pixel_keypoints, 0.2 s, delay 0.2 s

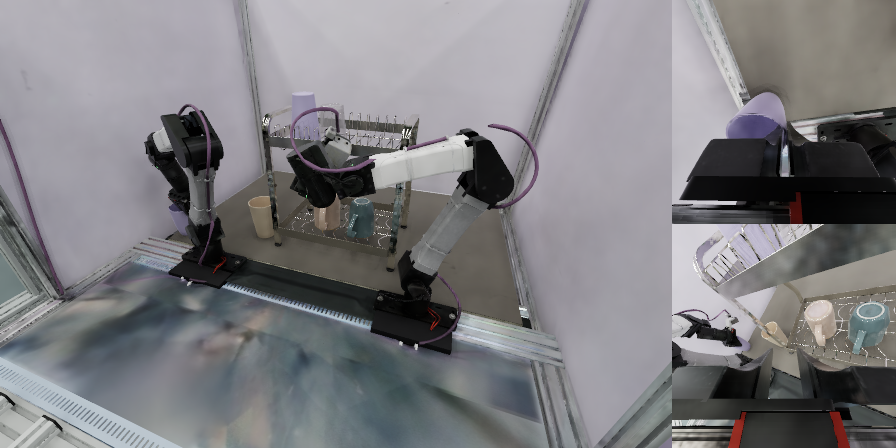R -72 -104 777, -14 -40 91, 87 39 31, 40. L -496 -37 1031, 16 65 74, 87 27 -42, 5. Camera 584, 0 -86 -51

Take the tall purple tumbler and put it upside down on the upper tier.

R489396396462371393483399416 L337408456361449468358448464
